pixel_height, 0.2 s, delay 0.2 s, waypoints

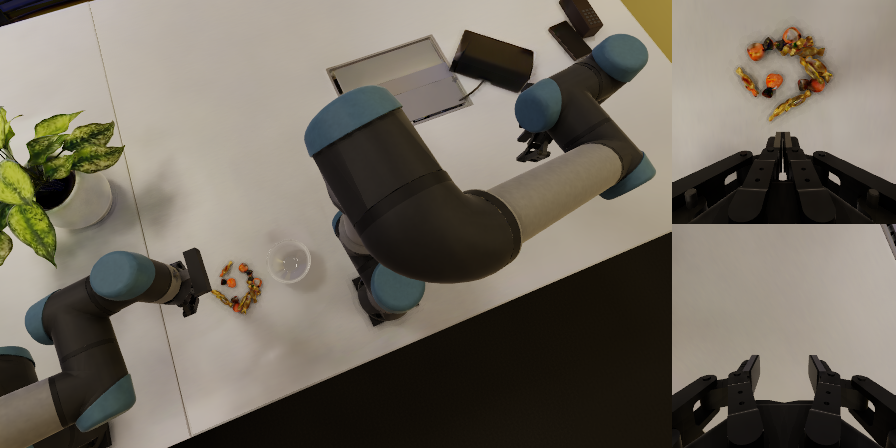R 455 721 405, 1 100 0, 19 0 98, 46. L -334 805 70, 1 100 0, 39 -1 -92, 1. Camera 941, 0 96 28, 100 0 0

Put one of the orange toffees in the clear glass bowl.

R524147221500499501501 L209288106500517500529
